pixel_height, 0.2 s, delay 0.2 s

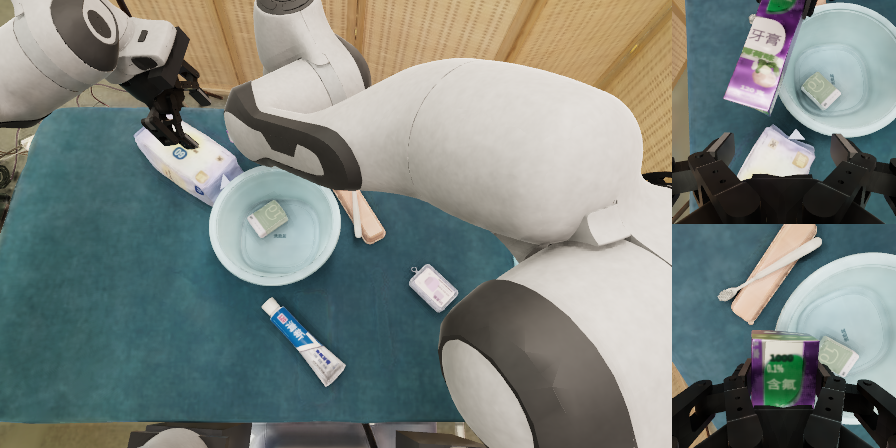R -58 676 423, -1 100 0, -41 0 -91, 49. L -240 628 448, 39 92 -5, -13 0 -99, 85. Camera 858, 0 93 38, 100 -1 0

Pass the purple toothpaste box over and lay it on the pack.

R264140181500491499460 L185099234496526486501
